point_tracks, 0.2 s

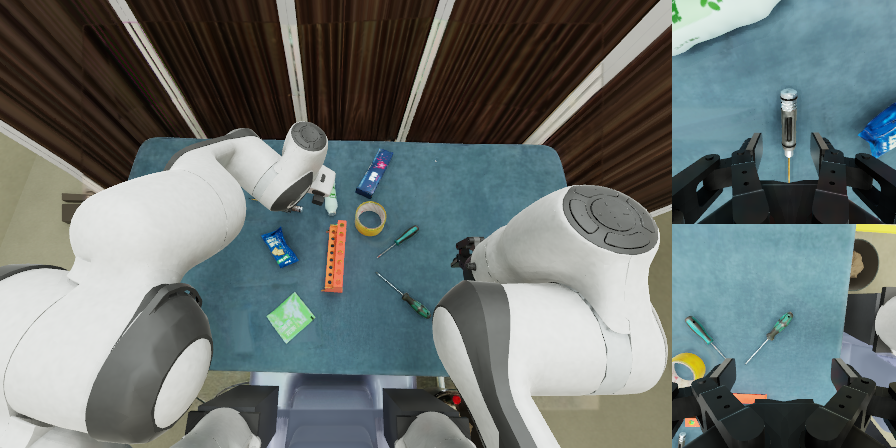R 227 119 547, 2 38 92, 1 92 -38, 85. L -131 -72 862, -25 28 93, -24 91 -34, 43. Camera 848, 0 -34 -94
0: (491.5, 274.7, 0.436)
1: (456.4, 261.7, 0.567)
2: (466.0, 320.0, 0.527)
10: (295.4, 181.7, 0.751)
11: (286.9, 208.8, 0.852)
12: (293.3, 189.3, 0.873)

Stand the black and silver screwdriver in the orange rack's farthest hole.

10: (294.6, 182.7, 0.755)
11: (286.2, 209.6, 0.856)
12: (292.5, 190.1, 0.877)
